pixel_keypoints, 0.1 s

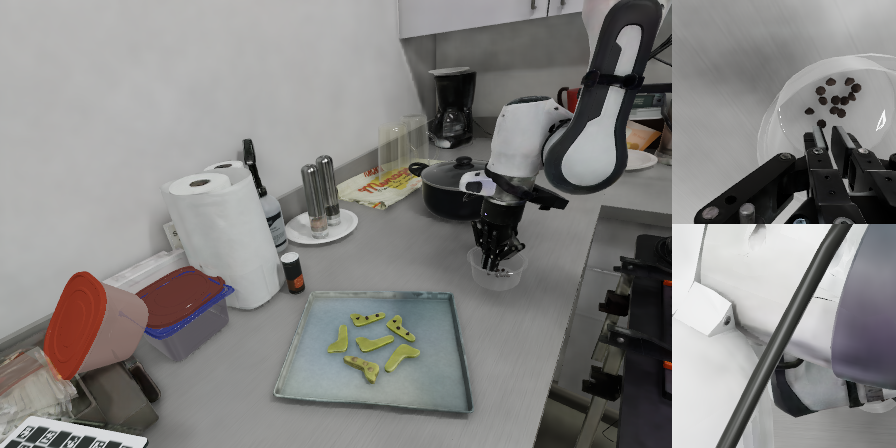R 331 90 740, 1 89 45, 33 42 -84, 12. Camera 488, -13 -88 -45

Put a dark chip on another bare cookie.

R663491505647560501655570509
